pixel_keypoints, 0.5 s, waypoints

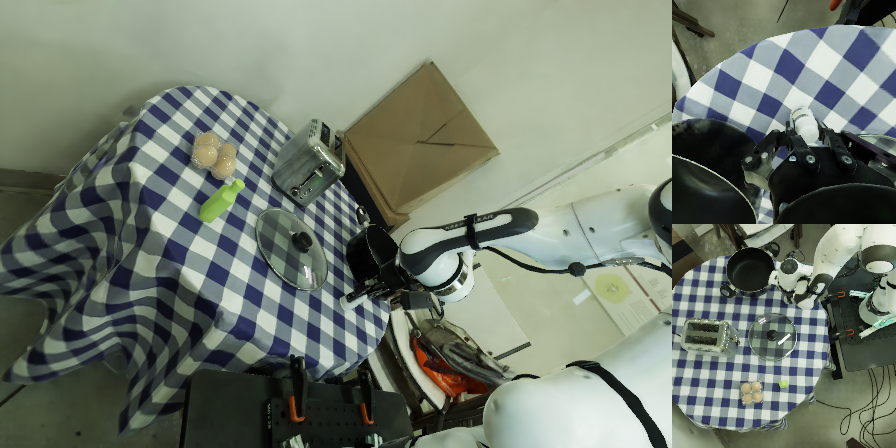R 50 200 893, -73 53 44, -60 -17 -78, 38. Camera 493, 73 -53 -43

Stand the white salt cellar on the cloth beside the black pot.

R554579500528609516508609480
